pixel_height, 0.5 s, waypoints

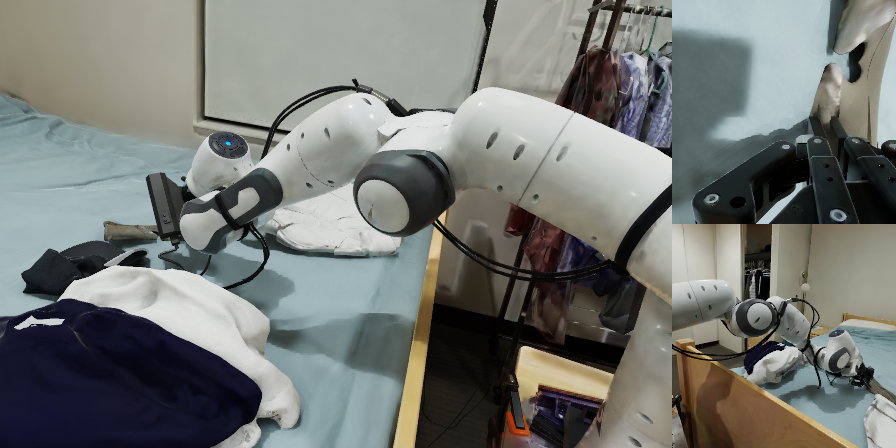R -292 494 988, -38 78 50, -43 -62 65, 9. Camera 522, 4 40 92, 99 -11 0

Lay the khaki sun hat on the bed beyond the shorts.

R181230034499500502523
